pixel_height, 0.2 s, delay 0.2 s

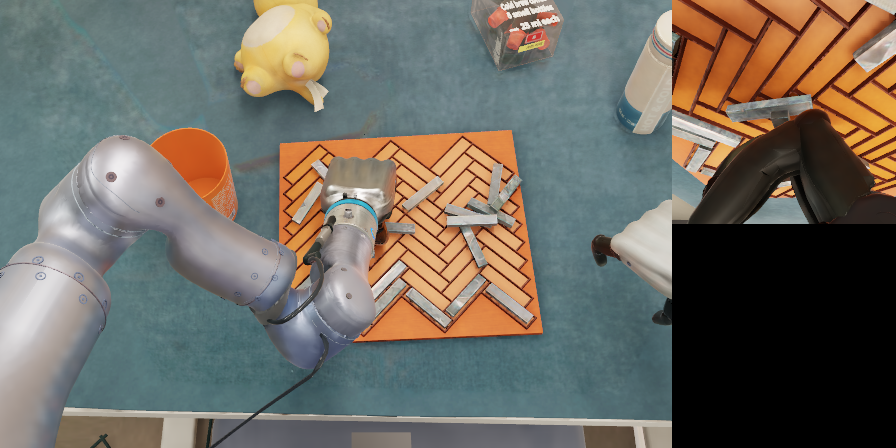R 272 776 292, -28 94 -21, -60 0 80, 73, tips -38 85 122, -51 144 130, -52 80 88, -62 79 67, -76 79 55. L 8 837 406, 42 90 -13, 18 6 98, 20, tips 16 97 109, 39 120 132, 41 76 89, 54 80 72, 68 78 57. Camera 862, -6 90 44, 100 6 0

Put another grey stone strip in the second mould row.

R632289086500500500504t500500500i500500500 L386228016500500501497t500500500i500500500
